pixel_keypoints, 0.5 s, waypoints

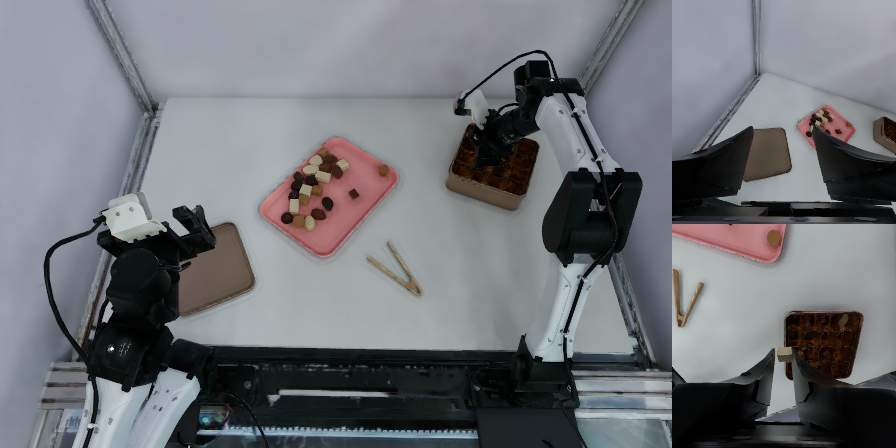R 311 -146 999, -48 20 85, 41 -81 42, 21. L -274 -11 764, -20 -81 56, 95 -30 -8, 90. Camera 946, -1 -51 -86

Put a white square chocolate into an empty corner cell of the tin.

R731386534683425534685415526 L336584500367476500306505500
